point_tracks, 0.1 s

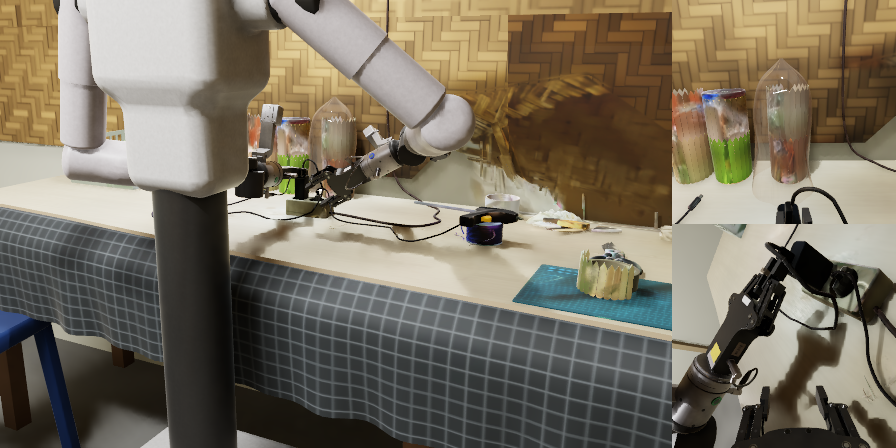R -39 -68 1495, -78 38 50, 60 68 42, 47. L -90 -127 1617, 38 -10 92, 92 10 -37, 18. Camera 408, 0 -97 -26
0: (361.0, 171.1, 1.436)
1: (309.3, 183.3, 1.481)
2: (327.6, 204.0, 1.509)
10: (276.3, 172.9, 1.507)
11: (306.0, 172.3, 1.610)
12: (291.8, 171.1, 1.624)

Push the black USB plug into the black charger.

0: (363.7, 165.7, 1.425)
1: (311.4, 177.9, 1.470)
2: (330.1, 199.3, 1.499)
10: (265.6, 169.4, 1.494)
11: (300.0, 172.3, 1.592)
12: (286.6, 170.7, 1.609)
